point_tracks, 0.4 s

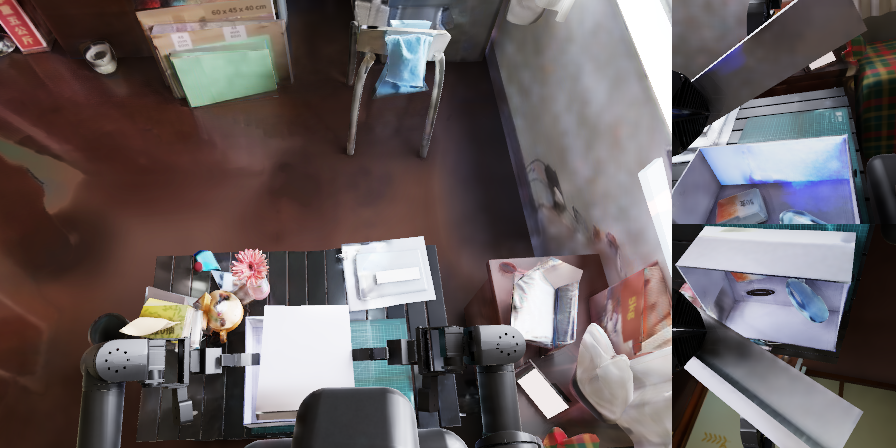R 49 305 1198, -83 18 52, -55 -20 -81, 0. L -186 313 1188, 82 11 56, -57 24 78, 0. Camera 1485, 0 -43 -90
0: (403.5, 352.6, 1.135)
1: (359.2, 355.0, 1.206)
2: (354.8, 355.0, 1.190)
10: (205.3, 361.5, 1.120)
11: (253.3, 359.6, 1.196)
12: (257.2, 359.2, 1.180)

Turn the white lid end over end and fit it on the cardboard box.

0: (380.6, 366.8, 1.154)
1: (339.4, 359.0, 1.232)
2: (334.5, 361.0, 1.216)
10: (197.9, 374.9, 1.142)
11: (244.3, 362.9, 1.224)
12: (248.3, 364.5, 1.208)
